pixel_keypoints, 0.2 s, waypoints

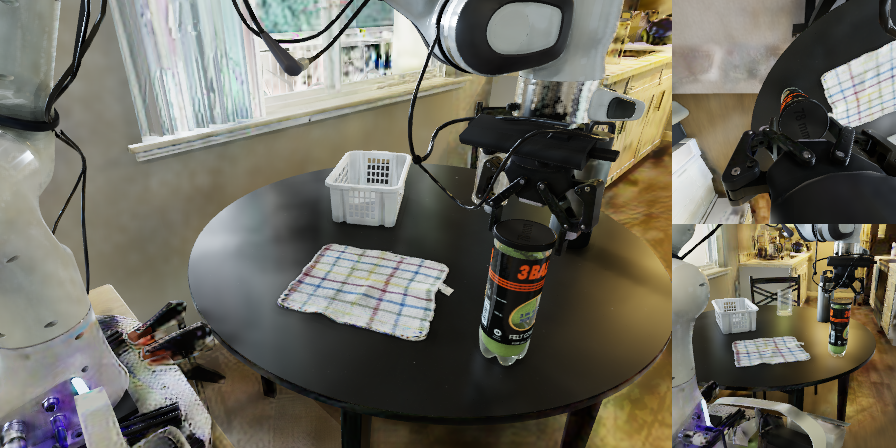R 260 24 571, 2 89 45, -68 -32 66, 88. Camera 490, -2 -89 -45

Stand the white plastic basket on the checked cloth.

R705394496730542493650501499
